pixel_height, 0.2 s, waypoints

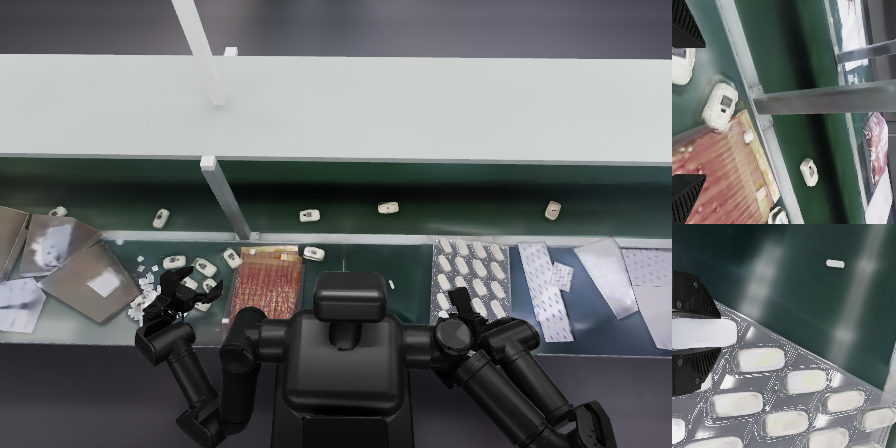R 351 1286 304, -12 93 35, 95 0 33, 28. L -432 1234 447, 33 58 75, 91 2 -41, 108. Camera 1363, -1 89 45, 100 1 0

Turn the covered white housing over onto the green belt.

R447320077500500500472
